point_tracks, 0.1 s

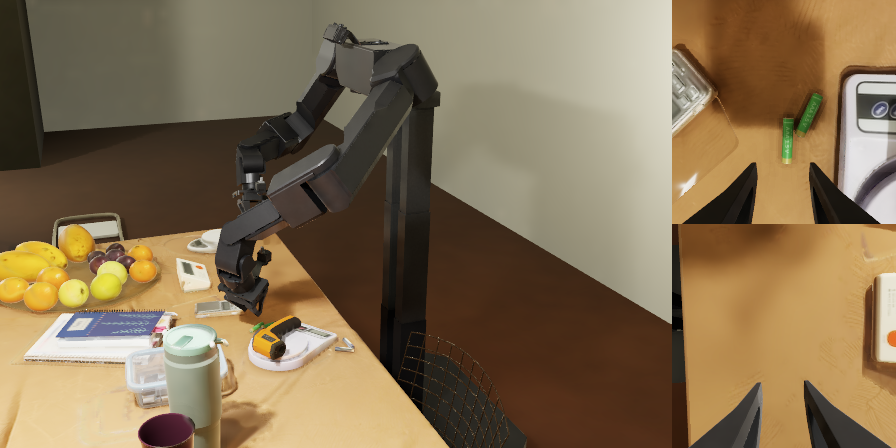R -230 -2 2007, 7 99 -8, -93 3 -36, 29. L -196 198 1660, 15 71 69, 86 24 -44, 36. Base. Camera 817, 0 -94 -34
0: (251.8, 181.1, 2.016)
1: (262.8, 223.0, 2.015)
2: (245.8, 223.6, 1.998)
10: (239.3, 275.0, 1.577)
11: (261.7, 312.5, 1.647)
12: (242.3, 305.4, 1.672)
base: (0.000, 0.000, 0.000)

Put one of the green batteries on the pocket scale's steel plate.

0: (251.8, 181.1, 2.016)
1: (263.0, 223.0, 2.016)
2: (245.6, 223.6, 1.998)
10: (238.7, 280.3, 1.588)
11: (261.1, 317.4, 1.658)
12: (242.1, 310.2, 1.683)
